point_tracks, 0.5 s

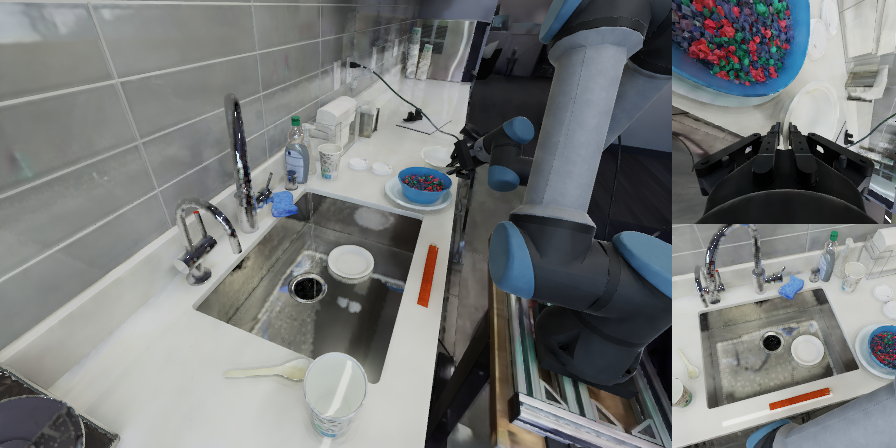R 413 -196 1062, -28 19 94, -23 -96 13, 13. Camera 698, 4 -80 -60
0: (475.2, 155.6, 0.950)
1: (452.4, 173.5, 1.060)
2: (449.8, 165.0, 1.065)

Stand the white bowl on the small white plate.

0: (476.1, 154.2, 0.946)
1: (453.1, 172.3, 1.057)
2: (450.5, 163.7, 1.061)
